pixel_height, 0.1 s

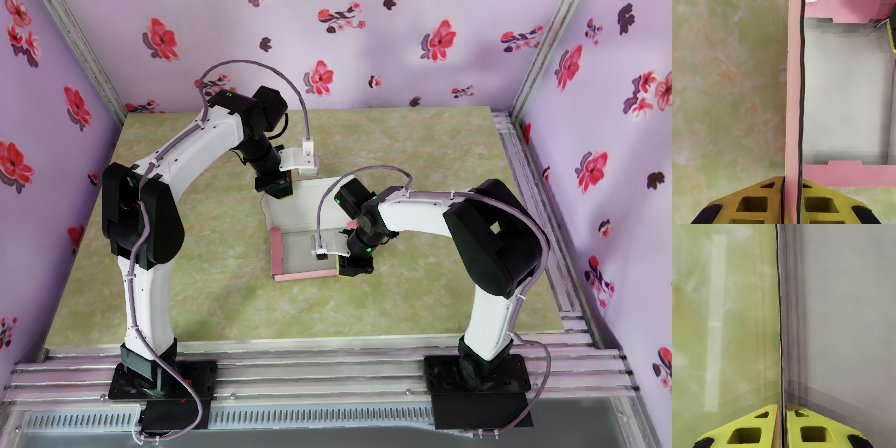R 5 821 411, -40 91 -10, -11 6 99, 1. L -108 700 537, 34 94 -2, 11 -6 -99, 1. Camera 848, -1 84 54, 100 1 0

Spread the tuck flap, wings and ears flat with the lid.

R341269027500500500499 L289192149500500500512
